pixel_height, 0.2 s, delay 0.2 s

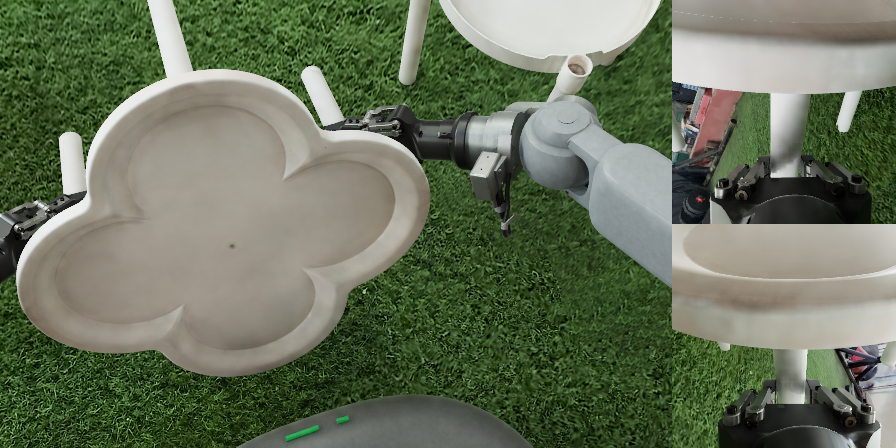R -1 975 441, -88 41 22, -30 -86 41, 29. L -318 972 346, 61 41 68, -2 86 -50, 29. Camera 1248, 0 95 31, 100 0 0

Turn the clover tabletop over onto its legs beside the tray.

R336133281474513508471 L090212282482480479471
